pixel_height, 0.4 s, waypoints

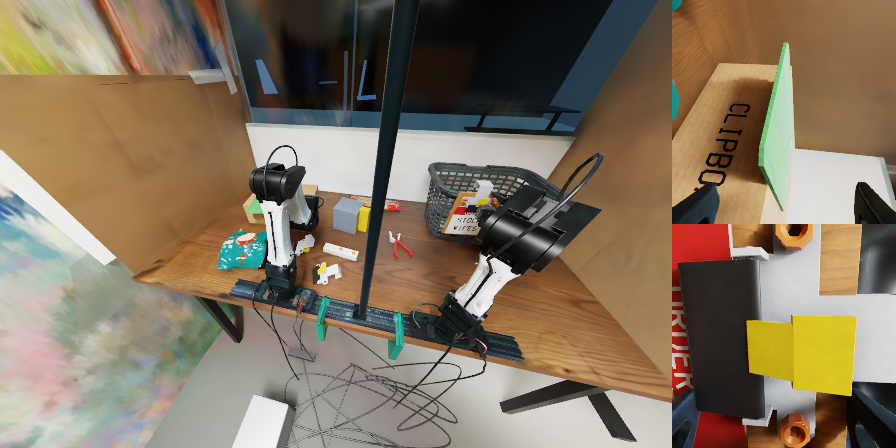R 531 359 546, -7 8 99, -1 -100 8, 76. L -251 487 685, -86 13 50, -10 -99 7, 70. Camera 621, 0 63 78, 100 0 0

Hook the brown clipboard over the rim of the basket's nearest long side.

R487213231496501505490 L279212135500500500499
